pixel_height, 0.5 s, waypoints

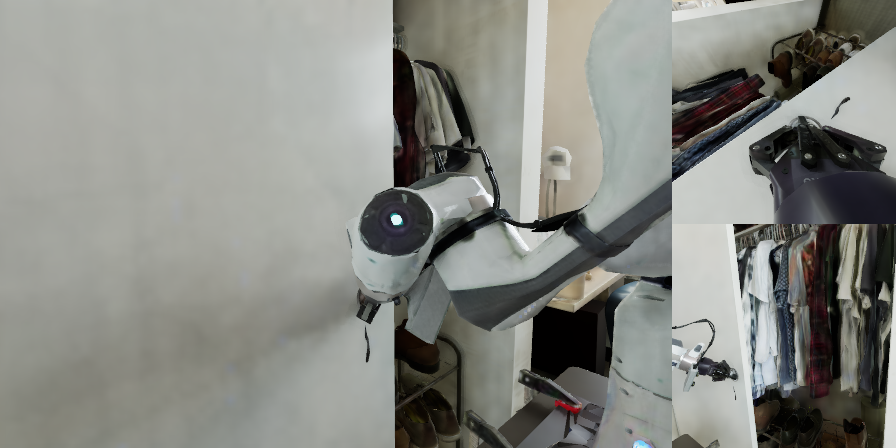R 75 216 606, 5 52 85, -50 75 -43, 0. Camera 401, 0 12 99, 100 2 0

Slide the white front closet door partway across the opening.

R381293189501501500499
